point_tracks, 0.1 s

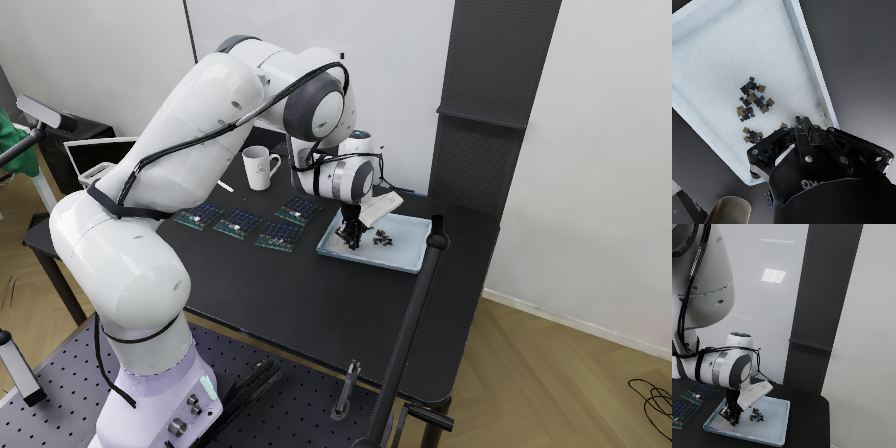R 51 57 1269, 1 78 63, -69 46 -56, 10. Camera 862, -1 -78 -63
0: (354.9, 210.1, 1.194)
1: (357.5, 241.6, 1.278)
2: (350.5, 246.6, 1.261)

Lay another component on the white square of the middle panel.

0: (354.7, 207.2, 1.185)
1: (356.4, 239.8, 1.266)
2: (351.5, 243.3, 1.255)
